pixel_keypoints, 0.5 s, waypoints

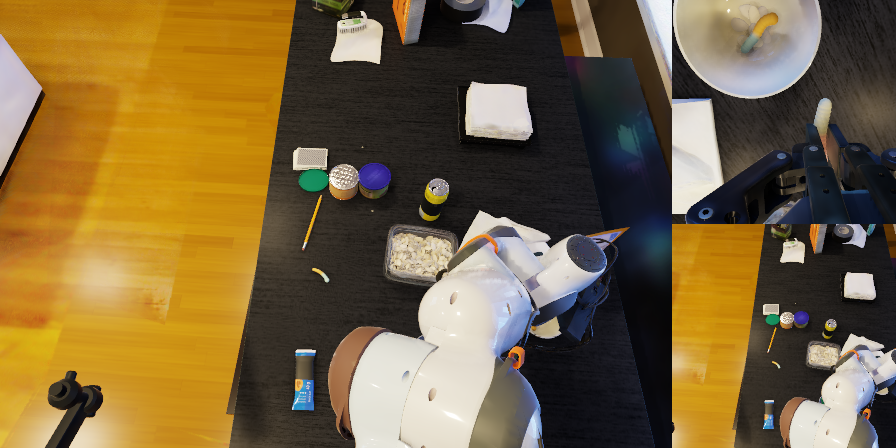R 404 199 1041, -1 44 90, -55 74 -37, 10. Camera 1137, 0 -45 -89

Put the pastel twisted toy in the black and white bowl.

R728605523707624518703634523
